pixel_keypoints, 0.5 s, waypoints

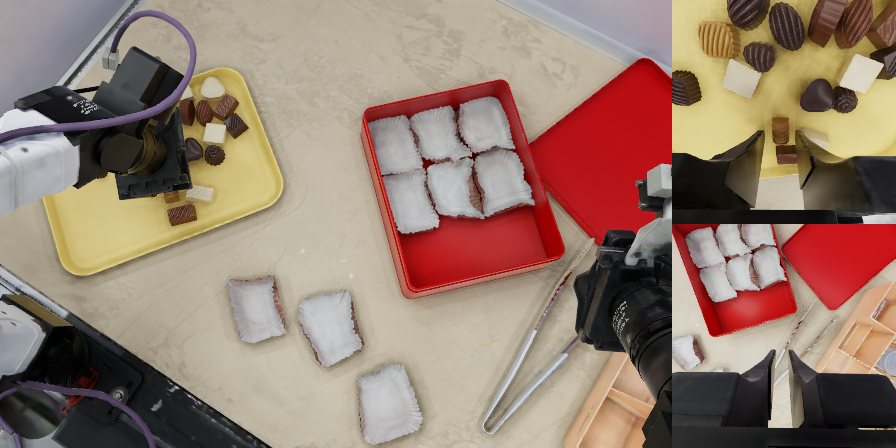R 243 54 549, 5 -48 88, 100 7 -2, 13. L -224 -54 767, -6 -5 100, 98 -17 6, 36. Camera 751, 0 -27 -96

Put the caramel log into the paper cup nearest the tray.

R808714499737583501776586500 L308436502350436502312445502
